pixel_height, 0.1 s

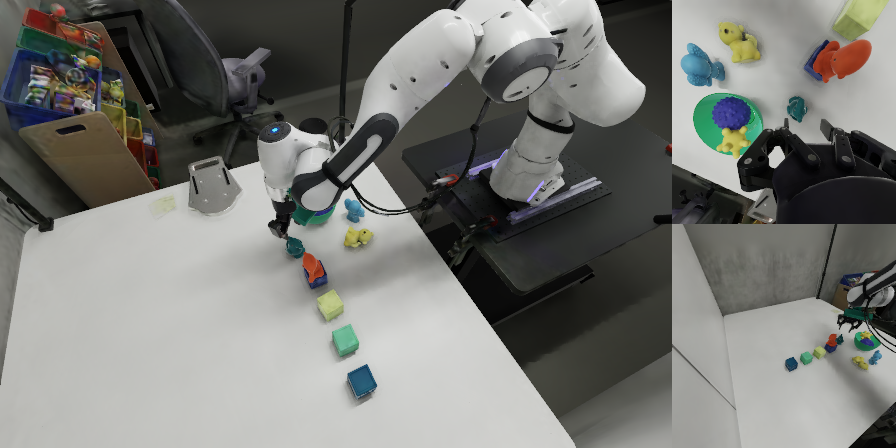R -129 773 542, 0 100 -1, -52 -1 -85, 60. Camera 894, 0 81 59, 100 0 0

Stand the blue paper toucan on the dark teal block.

R292235091500502500499
